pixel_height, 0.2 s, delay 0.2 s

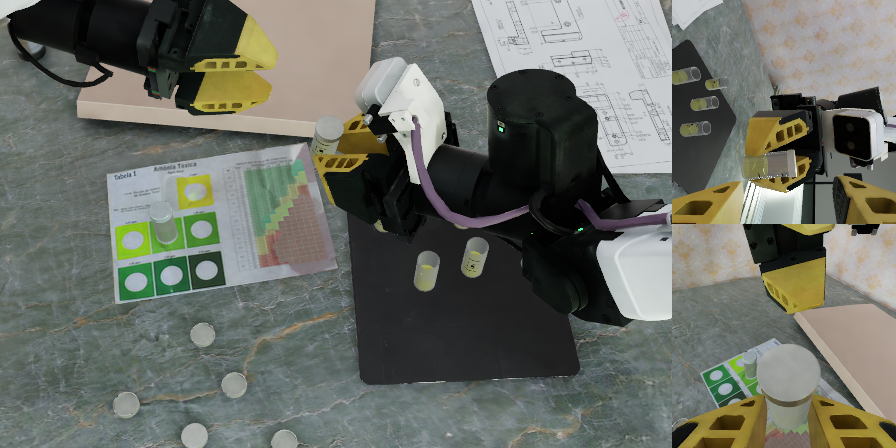R 3 545 428, -85 25 46, 47 -5 88, 19. L -56 498 473, 96 18 -21, 13 -96 -26, 43. Camera 711, 1 83 55, 100 -1 0

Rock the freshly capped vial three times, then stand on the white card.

R340188136487499491481 L262058229500500491499
